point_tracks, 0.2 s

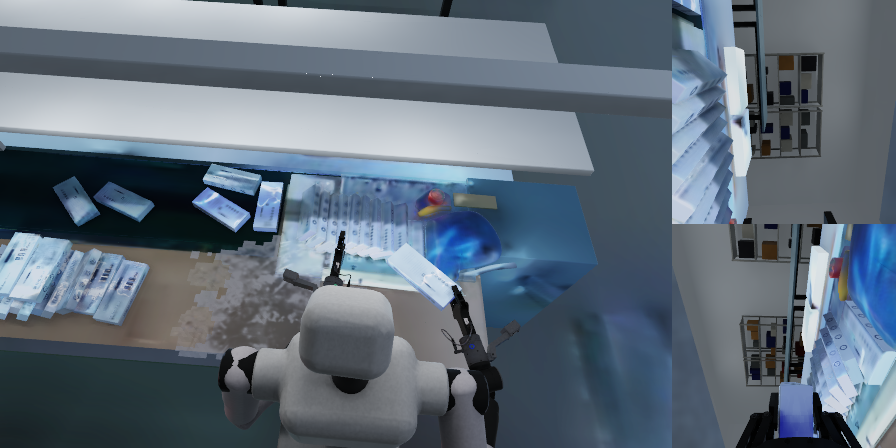R 352 205 1221, -18 -81 56, 0 57 82, 29. L 21 55 1304, 20 -82 53, 1 -54 -84, 69. Camera 1341, 2 -54 -84
0: (468.2, 330.9, 1.153)
1: (455.7, 288.9, 1.200)
2: (451.9, 296.1, 1.241)
10: (334.8, 274.5, 1.240)
11: (342.8, 233.8, 1.267)
12: (342.1, 248.0, 1.341)

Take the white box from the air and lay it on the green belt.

0: (458.1, 321.0, 1.165)
1: (444.6, 281.9, 1.223)
2: (443.1, 284.8, 1.239)
10: (334.9, 274.5, 1.240)
11: (342.8, 233.7, 1.266)
12: (342.1, 248.1, 1.342)
